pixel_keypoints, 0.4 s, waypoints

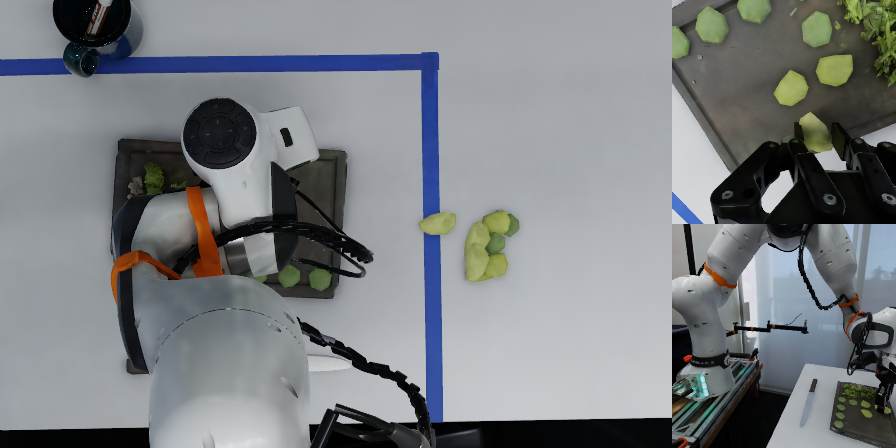R -114 -66 1072, -3 5 100, -90 -43 0, 36. Camera 1117, 0 -7 -100

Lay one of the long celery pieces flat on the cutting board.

R379401511400423510385419510
